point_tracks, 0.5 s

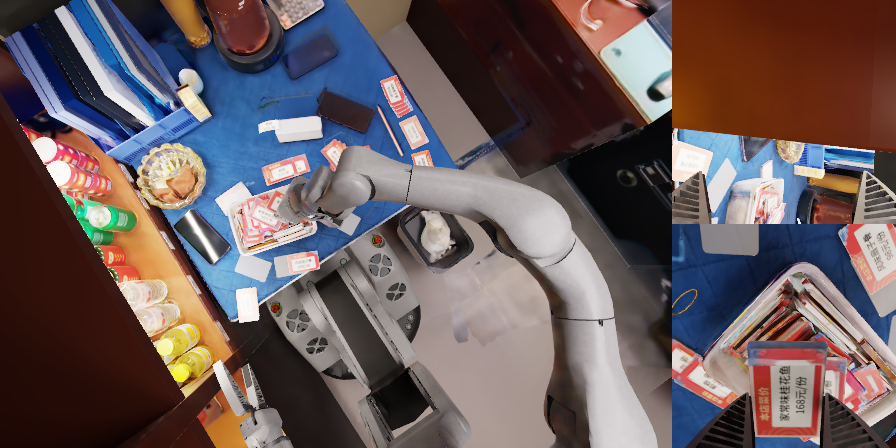R -134 -50 952, -38 1 92, -43 88 -19, 55. L -231 324 832, -52 -72 45, -23 -40 -89, 119. Camera 1080, 0 -9 -100
0: (297.5, 201.8, 0.841)
1: (290.8, 192.0, 0.959)
2: (277.3, 217.5, 0.945)
10: (255.9, 419.4, 0.777)
11: (217.8, 366.3, 0.770)
12: (247.2, 369.4, 0.894)

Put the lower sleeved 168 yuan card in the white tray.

0: (275.6, 209.1, 0.869)
1: (270.6, 199.8, 0.986)
2: (257.6, 223.7, 0.971)
